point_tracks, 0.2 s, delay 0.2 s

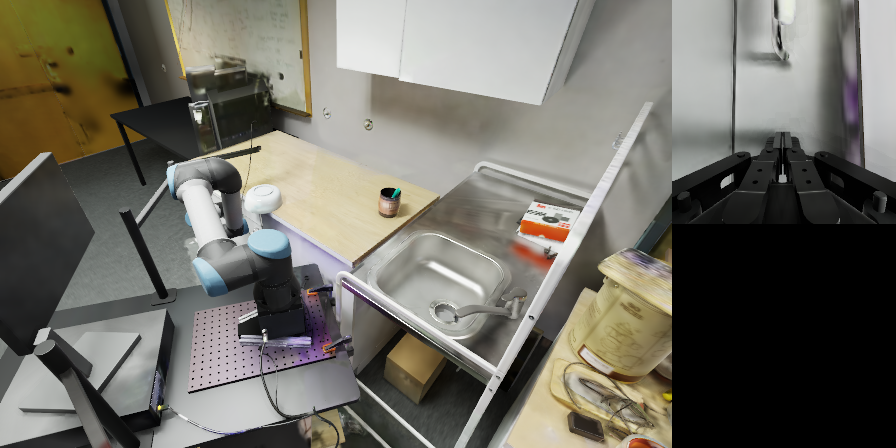R -507 -97 1683, 39 -25 89, 23 -90 -36, 1. Camera 833, 0 -80 -60
0: (220.0, 210.0, 1.576)
1: (236.2, 206.9, 1.687)
2: (236.7, 203.1, 1.679)

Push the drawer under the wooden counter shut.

0: (211.1, 214.3, 1.549)
1: (227.7, 214.5, 1.666)
2: (229.1, 203.3, 1.644)
